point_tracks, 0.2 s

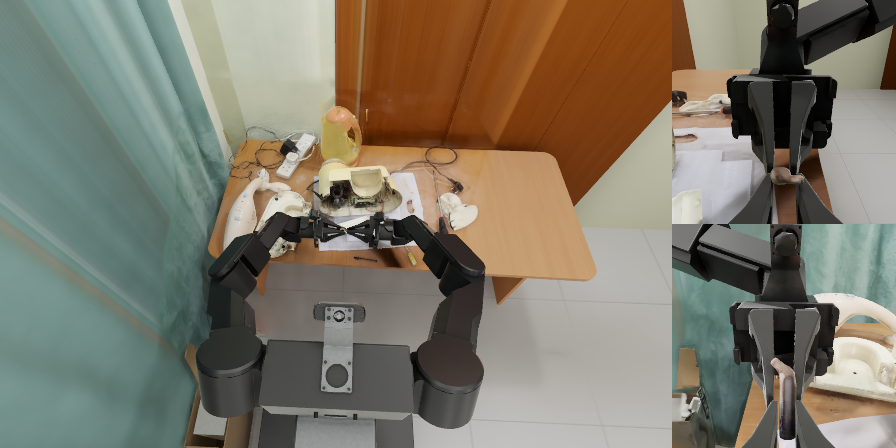R 49 23 1247, -100 -3 2, 4 -85 53, 9. L 20 23 1248, 100 3 -3, -4 84 -54, 12. Camera 1194, 0 -54 -84
0: (386.8, 232.1, 1.245)
1: (350.6, 234.6, 1.239)
2: (350.7, 227.1, 1.255)
10: (306.1, 229.8, 1.251)
11: (341.9, 235.1, 1.239)
12: (342.2, 226.9, 1.256)

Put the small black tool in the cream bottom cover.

0: (386.7, 232.5, 1.245)
1: (350.5, 234.7, 1.241)
2: (350.6, 228.4, 1.254)
10: (306.1, 229.7, 1.251)
11: (341.9, 234.1, 1.242)
12: (342.2, 228.0, 1.254)
